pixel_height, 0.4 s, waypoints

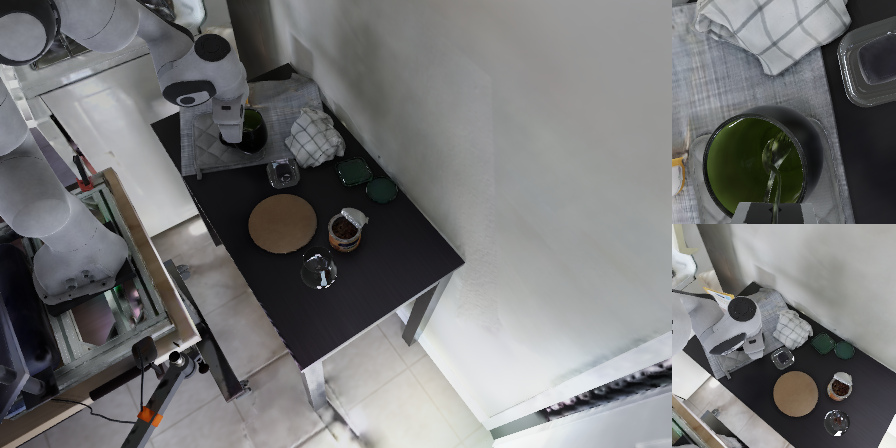R -252 917 859, 1 97 25, -2 25 -97, 2. Camera 1097, 0 87 50, 100 0 0

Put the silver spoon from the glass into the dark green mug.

R241115172500500501498
